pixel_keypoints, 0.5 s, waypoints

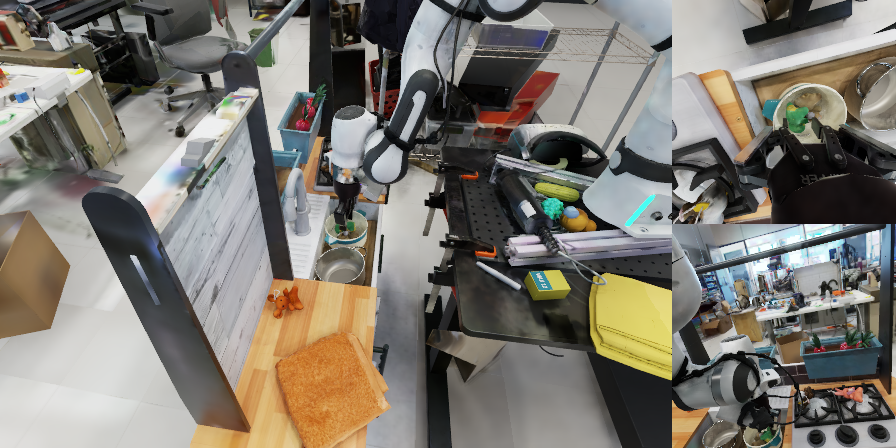R 30 -6 1109, -1 73 68, -35 64 -69, 49. Camera 826, 1 -73 -68

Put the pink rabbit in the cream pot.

R513383421517430431506453423
